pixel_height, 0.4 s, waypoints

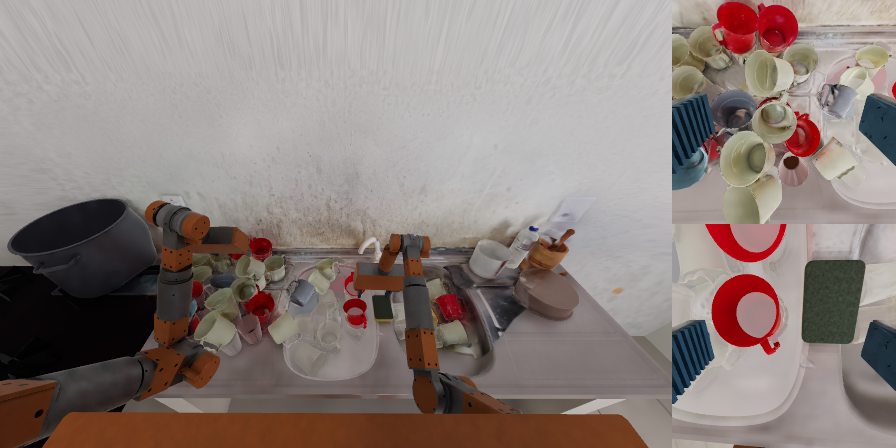R 121 691 457, -8 99 13, 100 8 1, 88. L -315 492 472, 0 87 50, 100 0 -1, 88. Base. Camera 925, -1 63 77, 100 1 0

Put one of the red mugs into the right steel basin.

R368299209496499499500 L231252434499500500500 B500500500
